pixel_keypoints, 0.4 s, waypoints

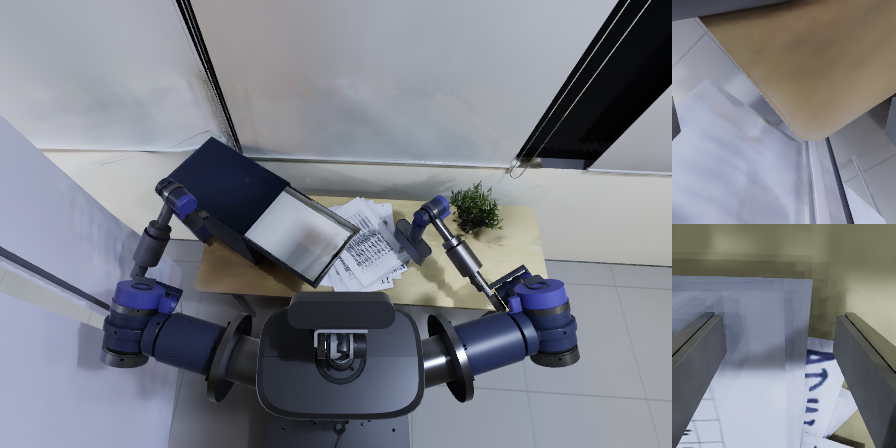R 267 122 1485, 0 45 89, 56 74 -38, 46. L -466 37 1339, 0 44 90, 73 61 -30, 90. Camera 1420, -1 -45 -89

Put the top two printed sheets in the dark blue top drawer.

R575529503567546497571551509 L355492499376530499356501499
